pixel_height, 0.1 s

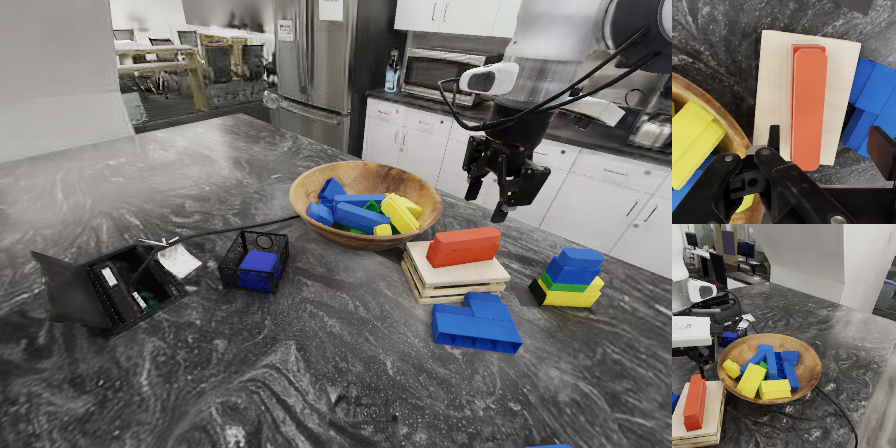R 257 249 414, 0 100 -1, 24 -1 -97, 66. Camera 428, 2 58 81, 100 -4 0

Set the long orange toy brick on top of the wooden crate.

R481206177500501499499
